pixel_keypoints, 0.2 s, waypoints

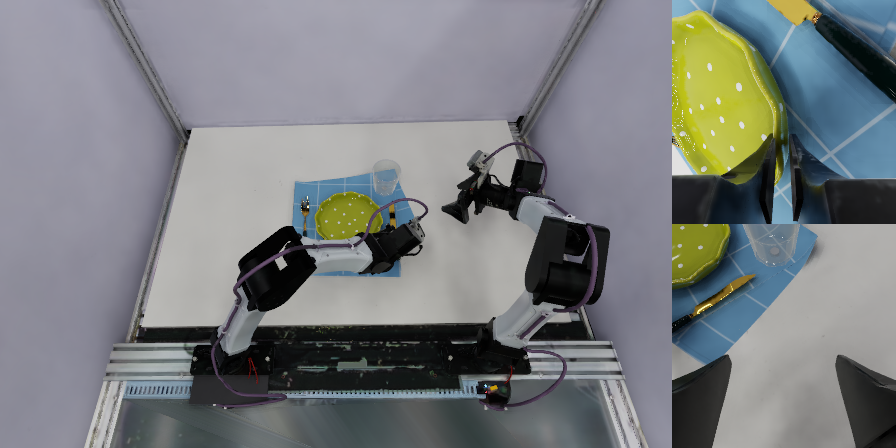R 319 -76 1007, -74 -27 62, 59 -70 40, 88. L 95 52 1037, 11 -25 96, 49 85 17, 10. Camera 955, -3 -50 -87

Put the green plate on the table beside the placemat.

R661474500606481498626438501 L534537454536520458533511460
